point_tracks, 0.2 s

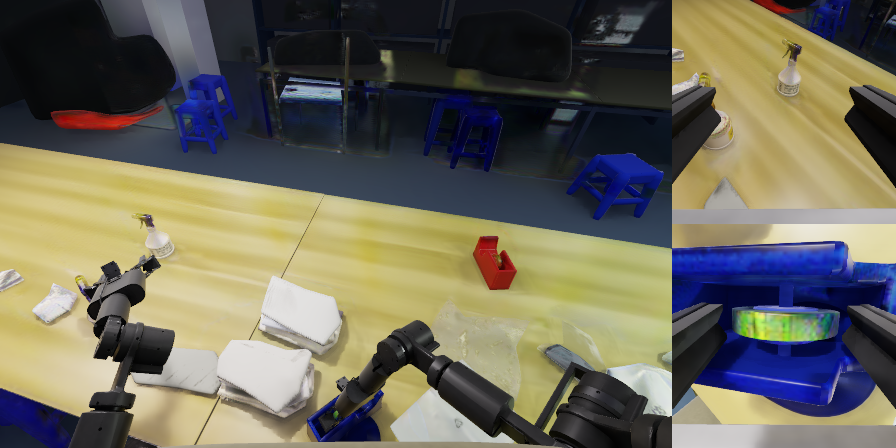R 12 484 807, -26 72 64, 79 -22 57, 71. L -520 110 792, -47 -21 85, 82 -45 34, 76. Base. Camera 962, -1 -76 -66
0: (355.0, 398.3, 0.729)
1: (326.0, 426.2, 0.781)
2: (354.5, 406.0, 0.833)
10: (121.4, 286.7, 0.690)
11: (146.1, 258.8, 0.809)
12: (105.4, 278.2, 0.776)
base: (0.000, 0.000, 0.000)

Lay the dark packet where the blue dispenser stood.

0: (354.8, 398.0, 0.729)
1: (325.4, 426.3, 0.780)
2: (354.7, 405.5, 0.833)
10: (121.4, 286.7, 0.690)
11: (146.4, 258.7, 0.809)
12: (105.2, 278.4, 0.775)
